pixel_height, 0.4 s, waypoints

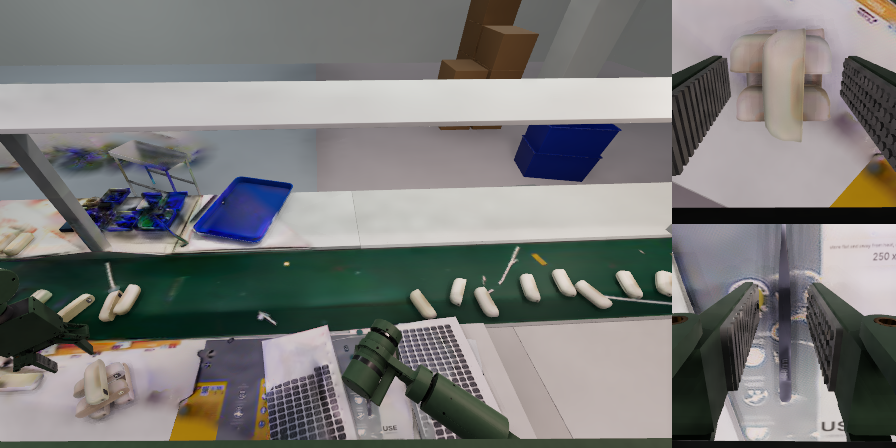R 90 833 301, -1 99 14, 100 1 1, 27. L -614 694 292, -5 100 7, 82 0 58, 62. Base. Camera 874, 0 67 74, 100 -1 0

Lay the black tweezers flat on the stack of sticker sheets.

R367381022500500500473 L072358179500500500502 B500500500
